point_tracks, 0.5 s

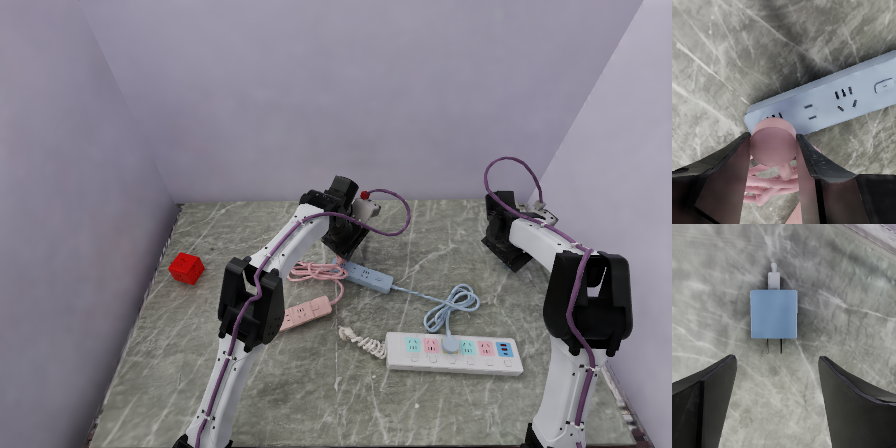R 466 88 941, 62 24 75, 47 65 -59, 67. L 20 77 924, 32 35 88, 71 53 -47, 36. Camera 823, 0 -66 -75
0: (495.8, 248.4, 0.851)
1: (495.8, 245.5, 0.967)
2: (520.5, 268.2, 0.916)
10: (328.3, 238.5, 0.819)
11: (351.3, 258.8, 0.911)
12: (336.3, 246.9, 0.937)

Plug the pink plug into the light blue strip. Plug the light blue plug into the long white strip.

0: (495.8, 248.4, 0.851)
1: (495.8, 245.4, 0.967)
2: (520.6, 268.3, 0.915)
10: (328.3, 241.9, 0.826)
11: (345.8, 258.2, 0.927)
12: (340.3, 254.0, 0.936)
